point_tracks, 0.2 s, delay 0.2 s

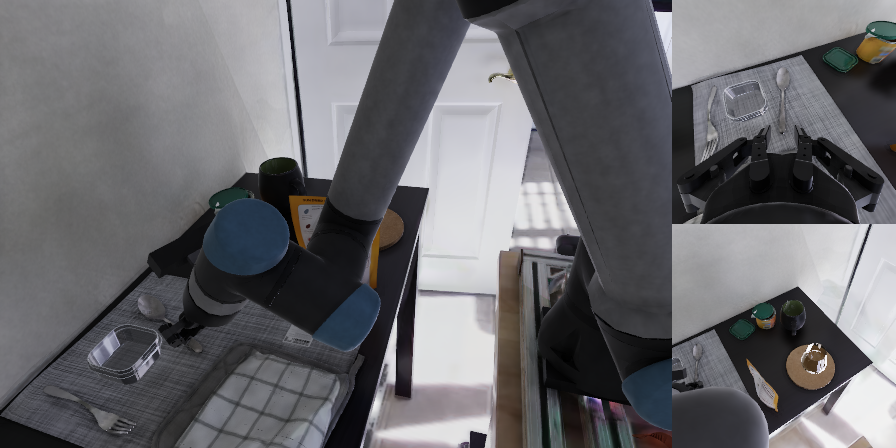R -202 149 662, -41 49 77, 65 -44 62, 38. Camera 536, -6 -84 -54
0: (214.6, 296.2, 0.569)
1: (180.7, 337.7, 0.644)
2: (214.2, 314.8, 0.680)

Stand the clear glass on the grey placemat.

0: (215.1, 280.7, 0.587)
1: (185.5, 324.4, 0.663)
2: (217.9, 302.2, 0.699)
